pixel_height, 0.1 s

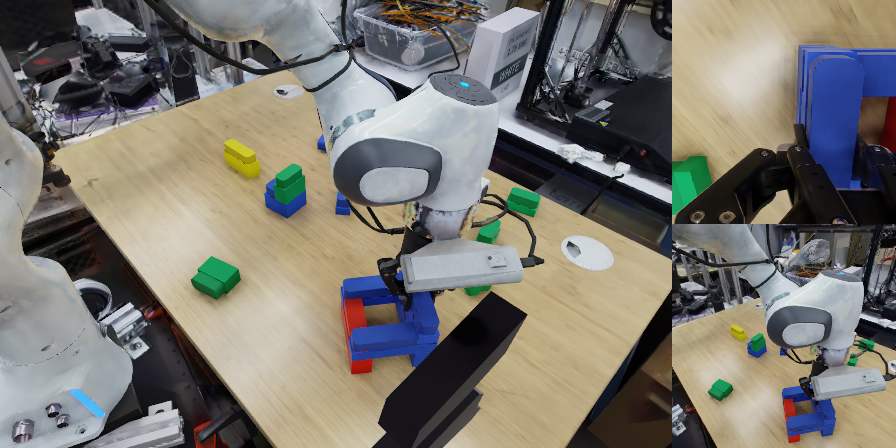R 125 541 419, -1 100 0, -99 -1 -12, 31. Camera 624, 0 68 74, 100 0 0

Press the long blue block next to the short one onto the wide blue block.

R420299086500500500469
